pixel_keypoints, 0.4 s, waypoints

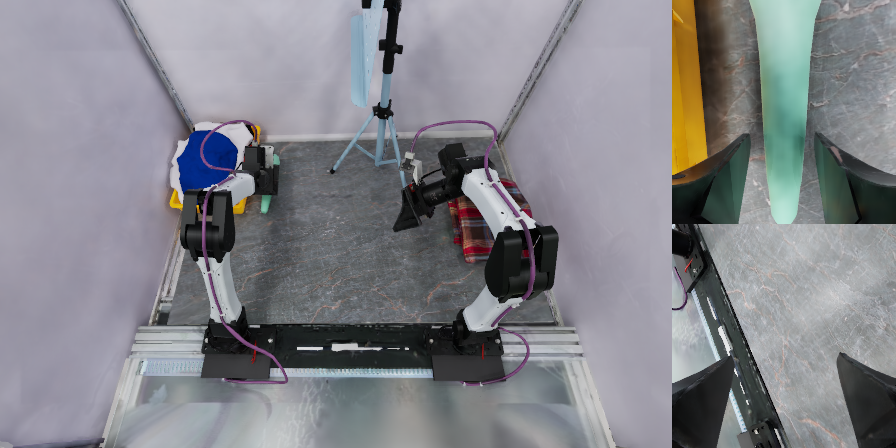R 173 -10 885, -80 31 52, 43 -31 85, 83. L -241 -122 1143, -1 -16 99, 100 7 2, 50. Camera 957, -4 -49 -87

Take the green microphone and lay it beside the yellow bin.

R607472500559505496569485504 L421435396446435407413431406
